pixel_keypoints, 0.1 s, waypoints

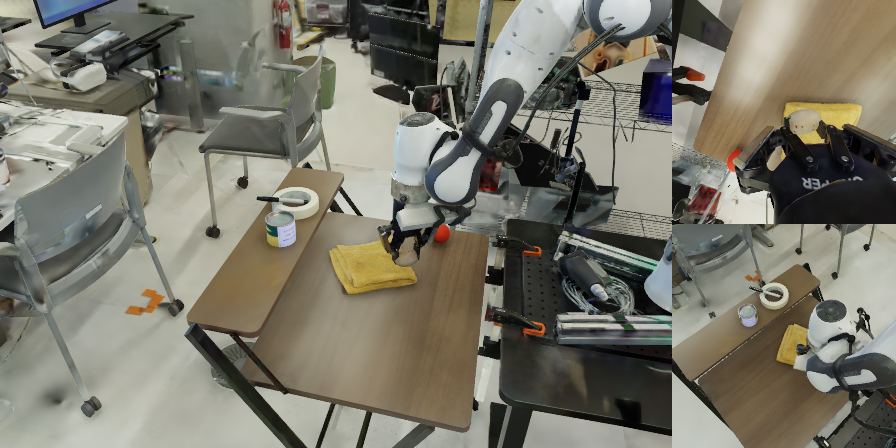R 161 76 1347, 0 82 57, -95 17 -25, 48. Camera 882, 0 -83 -55

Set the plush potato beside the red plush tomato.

R608468546608531539598534546
